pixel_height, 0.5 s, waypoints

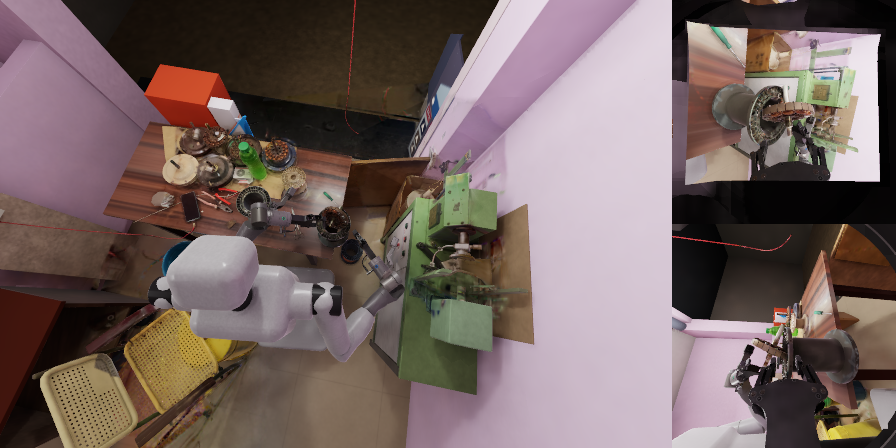R 92 1069 294, -56 4 83, 12 99 4, 36. L -68 1002 326, 81 58 10, 57 -82 8, 72. Camera 1241, 1 95 30, 100 -1 0

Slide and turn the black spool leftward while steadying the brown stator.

R353237157496498514499 L319222240500500500500
